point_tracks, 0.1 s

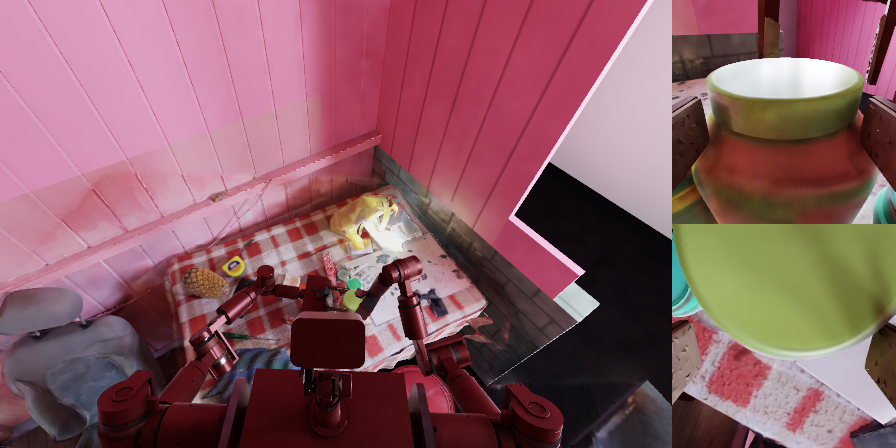R 100 290 1164, -18 53 83, 53 -66 53, 74. L 26 273 1195, 99 14 0, -11 78 -62, 70. Camera 1224, 0 -63 -78
0: (374.0, 294.5, 1.065)
1: (357.9, 317.4, 1.139)
2: (370.9, 296.1, 1.189)
10: (310.4, 295.1, 1.196)
11: (342.1, 311.5, 1.168)
12: (344.6, 288.6, 1.223)

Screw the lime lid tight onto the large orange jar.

0: (375.2, 292.8, 1.068)
1: (359.9, 316.8, 1.140)
2: (370.7, 294.6, 1.193)
10: (310.2, 295.4, 1.197)
11: (341.9, 311.5, 1.171)
12: (344.2, 289.4, 1.224)
